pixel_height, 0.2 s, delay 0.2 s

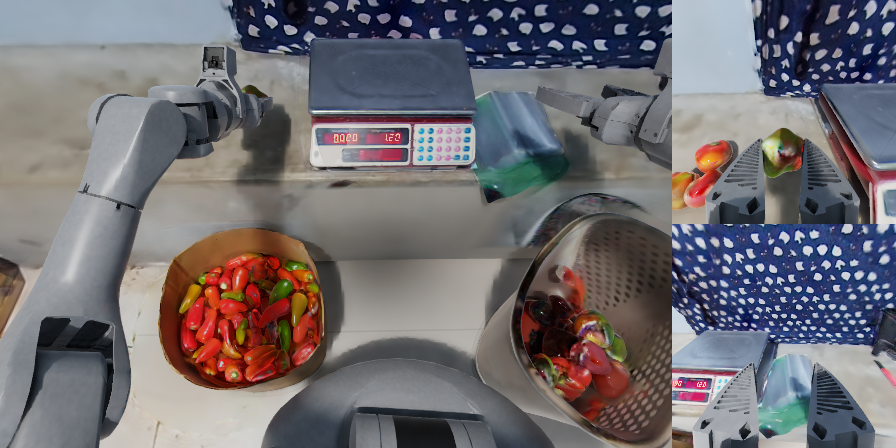R 388 432 461, -6 52 85, 100 2 6, 101. L -178 568 580, 4 65 76, 100 -1 -5, 71. Base. Camera 1117, 0 89 46, 100 0 0

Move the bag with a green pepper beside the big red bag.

R575093685500500500502 L243114516499498499493 B500500500
